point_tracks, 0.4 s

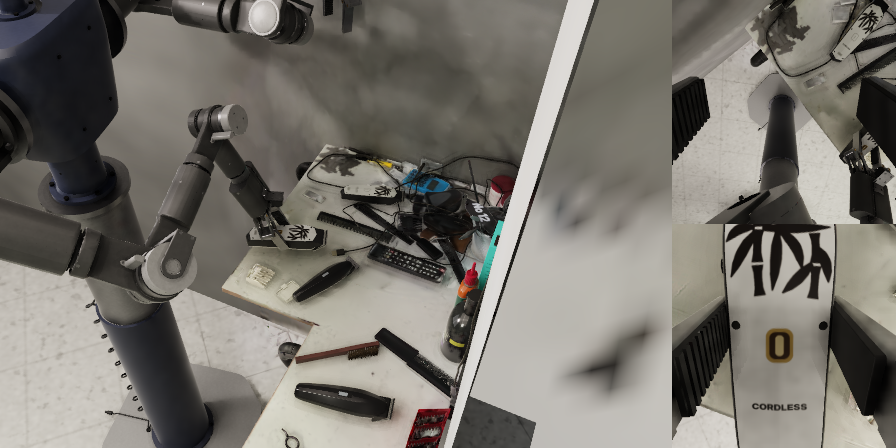R -115 27 1356, 41 64 65, -6 73 -68, 49. L 3 -435 1316, -2 70 72, 49 63 -60, 75. Camera 1057, 0 -69 -72
0: (258.0, 200.1, 1.278)
1: (286.3, 224.7, 1.380)
2: (282.8, 247.6, 1.332)
10: (338.4, -32.3, 1.230)
11: (348.2, 32.8, 1.287)
12: (326.7, 13.9, 1.344)

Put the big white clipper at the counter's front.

0: (258.0, 210.2, 1.303)
1: (285.4, 235.5, 1.401)
2: (282.4, 255.0, 1.360)
10: (338.4, -32.2, 1.230)
11: (348.2, 32.9, 1.287)
12: (326.8, 13.8, 1.344)
